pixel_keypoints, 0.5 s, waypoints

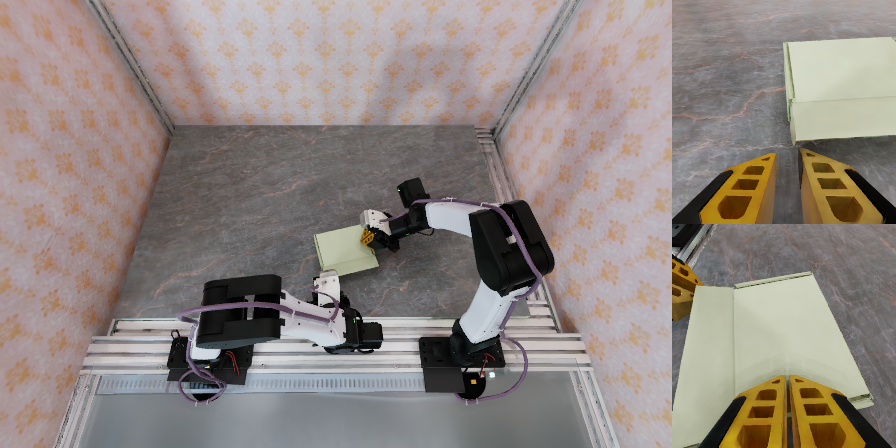R 80 48 889, -79 36 50, -7 -86 50, 0. L -30 165 844, -17 -48 86, 98 -16 11, 15. Camera 851, 0 -49 -87

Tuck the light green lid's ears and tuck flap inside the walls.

R568504490530530492529521492 L480631442492585452485584459
